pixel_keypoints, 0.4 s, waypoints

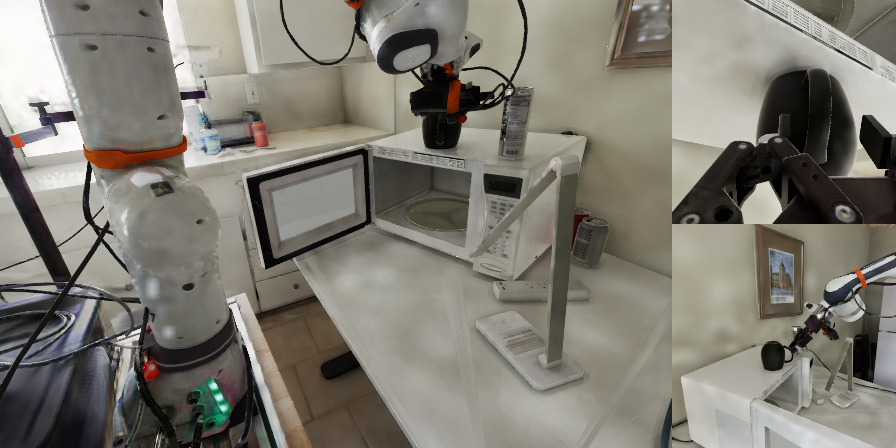R 266 -265 843, 26 39 88, -95 -3 30, 56. Camera 535, -8 -90 -42

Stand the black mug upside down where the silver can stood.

R607276578617348529591349525
